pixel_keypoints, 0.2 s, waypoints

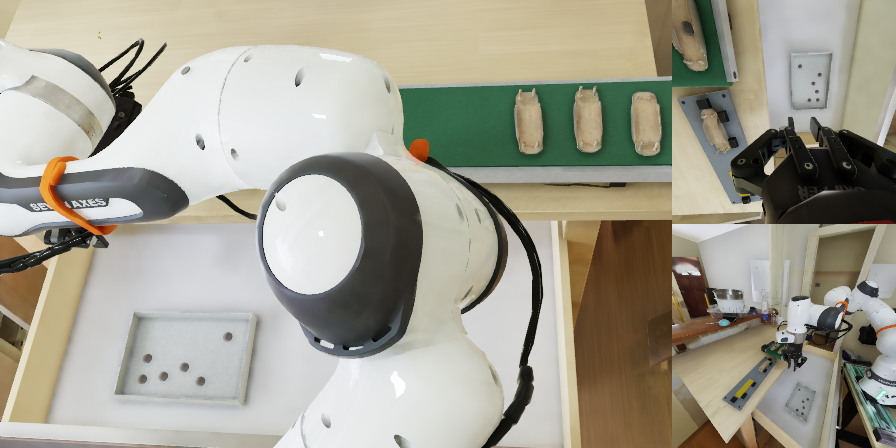R -304 8 975, 17 51 85, -15 86 -49, 31. Camera 848, -17 -49 -85

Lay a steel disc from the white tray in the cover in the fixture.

R253544534299582529288629533
